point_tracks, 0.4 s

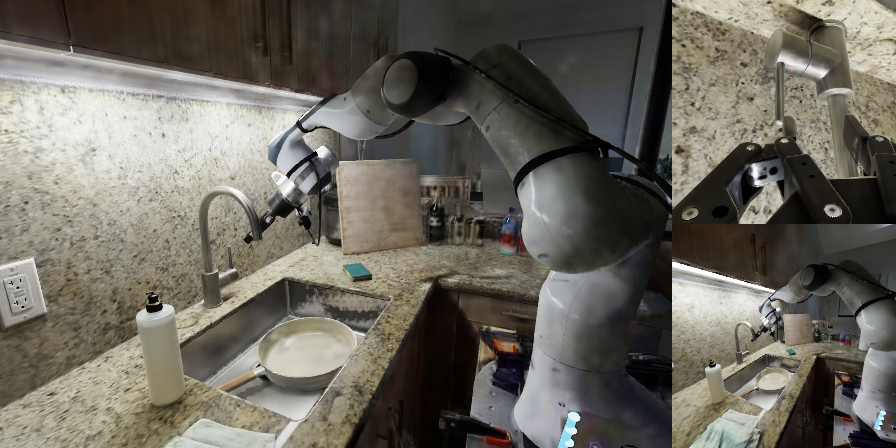R -257 40 1020, -70 70 13, 6 24 -97, 40. Camera 476, -2 -97 -25
0: (277.1, 209.0, 1.005)
1: (251.4, 234.8, 1.049)
2: (247.8, 240.4, 0.991)

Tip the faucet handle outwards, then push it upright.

0: (258.0, 225.9, 1.035)
1: (231.8, 248.8, 1.077)
2: (227.5, 255.1, 1.018)
